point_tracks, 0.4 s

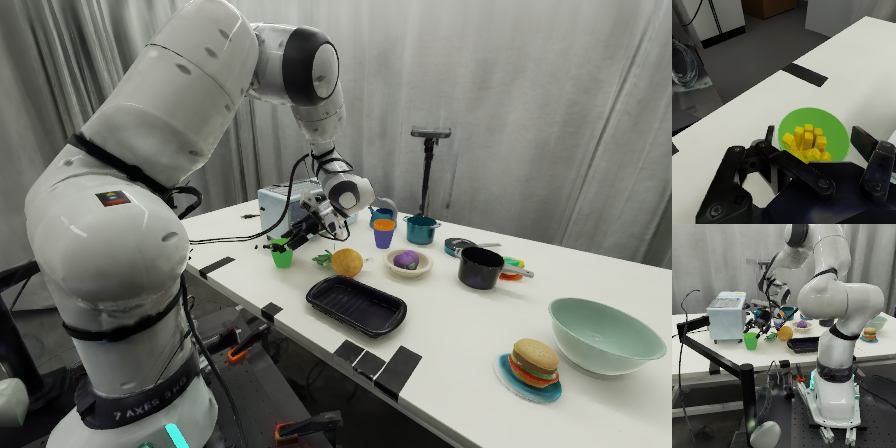R -182 68 896, -84 52 14, -8 -38 92, 88. Camera 468, 0 -93 -37
0: (310.8, 225.8, 0.879)
1: (278.5, 252.8, 0.846)
2: (282.0, 238.0, 0.945)

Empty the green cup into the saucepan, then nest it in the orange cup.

0: (310.8, 225.8, 0.879)
1: (279.1, 249.7, 0.864)
2: (281.3, 240.4, 0.927)
